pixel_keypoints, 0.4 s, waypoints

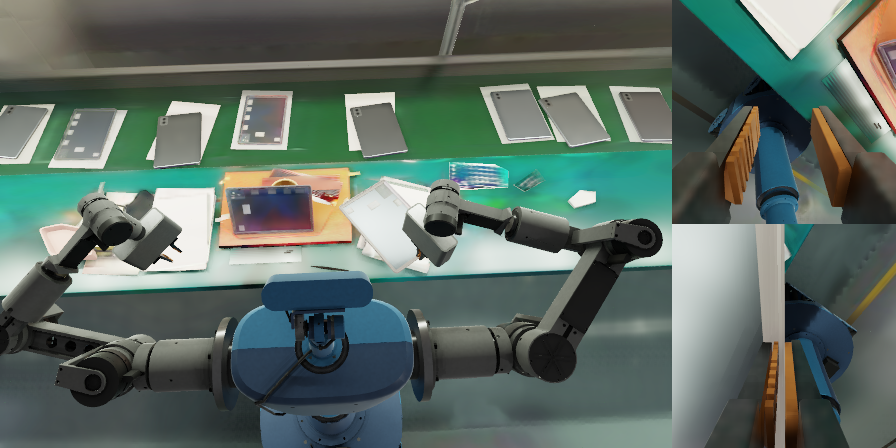R 223 82 1073, 1 51 86, 58 70 -42, 3. L -426 79 1069, 17 39 91, 63 -75 20, 25. Camera 1159, -1 -50 -87

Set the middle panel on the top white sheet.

R582512470571544471576547476 L344502454374527455355541457
